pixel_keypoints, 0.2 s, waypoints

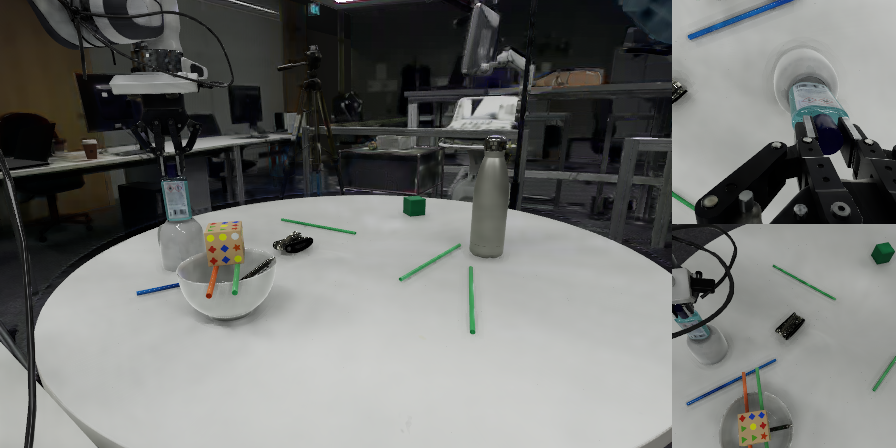R -324 -111 829, 2 96 29, -99 7 -14, 23. Camera 326, -2 -96 -28

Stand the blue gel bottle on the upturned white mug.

R331324505344417502333418505
